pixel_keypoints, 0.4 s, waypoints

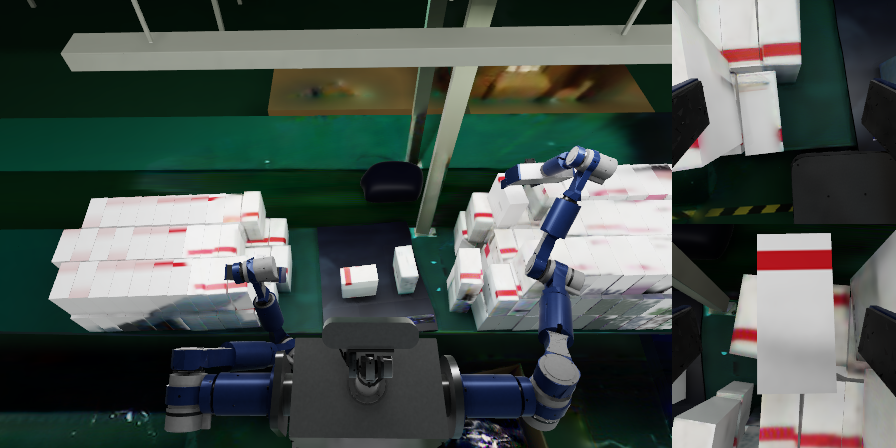R 568 -126 1284, -1 11 99, 100 -6 2, 85. L -215 155 1274, 5 13 99, 100 4 -5, 85. Camera 1449, -2 -57 -82

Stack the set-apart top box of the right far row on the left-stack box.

R697438534661450531695446531 L422574500450576500413573500
